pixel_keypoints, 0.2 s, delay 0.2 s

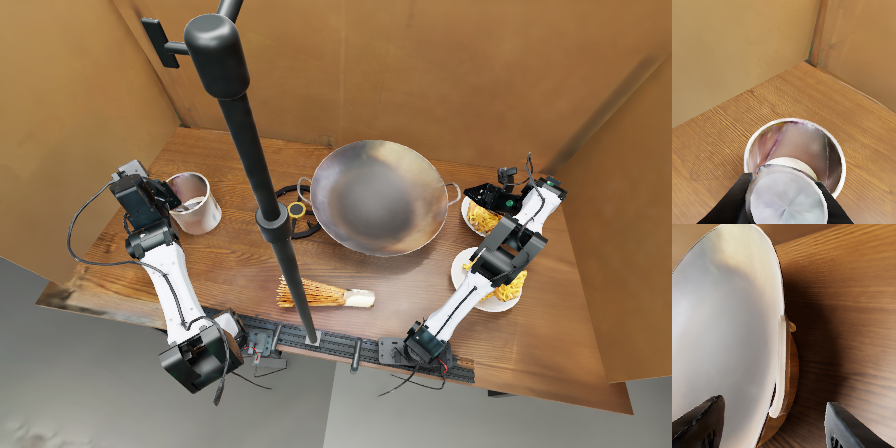R 414 -88 975, -60 -28 75, 72 20 66, 48. L -451 -89 790, -46 -48 74, 83 -53 17, 24. Camera 984, 0 -51 -86

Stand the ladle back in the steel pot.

R675471500631454503639461497 L321480503333437507306458501
